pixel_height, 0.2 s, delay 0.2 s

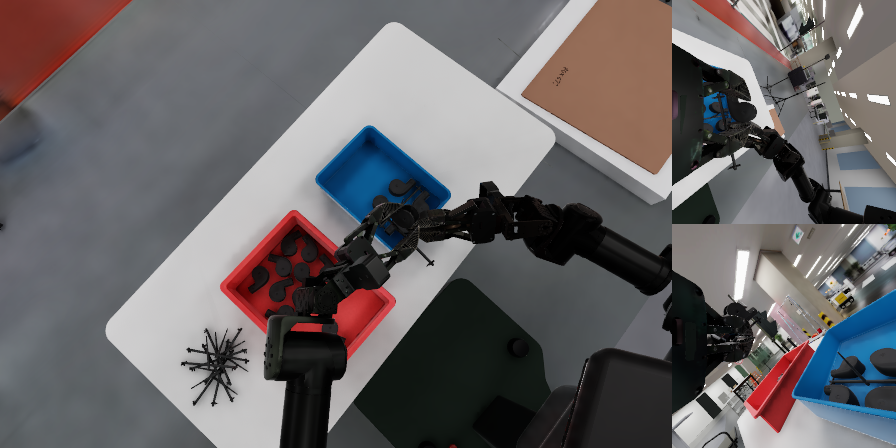R 146 871 196, -99 8 -9, 12 72 -69, 4. L 126 804 202, 69 31 65, 58 30 -76, 48. Camera 1098, -2 97 23, 100 2 0

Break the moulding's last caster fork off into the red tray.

R412228227500500500496 L408217295500500500479
